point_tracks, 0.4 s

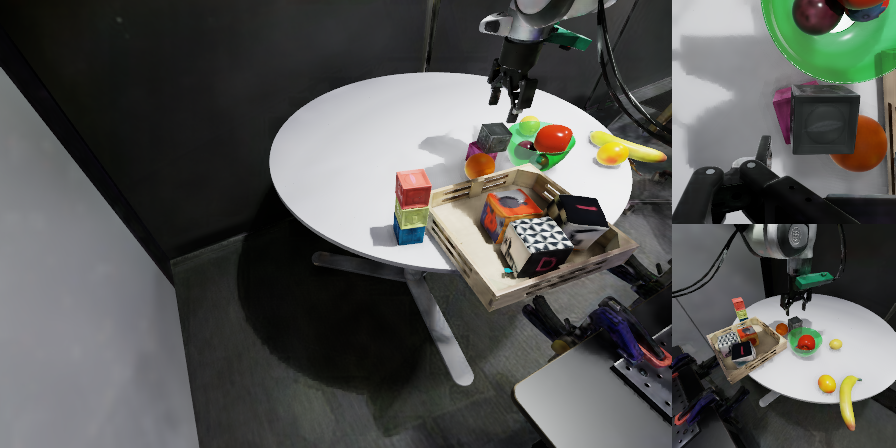R 395 -263 774, 7 70 71, 11 70 -70, 88. Camera 546, -8 -70 -71
0: (517.8, 60.7, 0.688)
1: (491.3, 103.9, 0.812)
2: (512.5, 124.9, 0.736)

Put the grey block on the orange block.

0: (518.5, 61.5, 0.687)
1: (492.1, 104.5, 0.811)
2: (513.4, 125.7, 0.735)
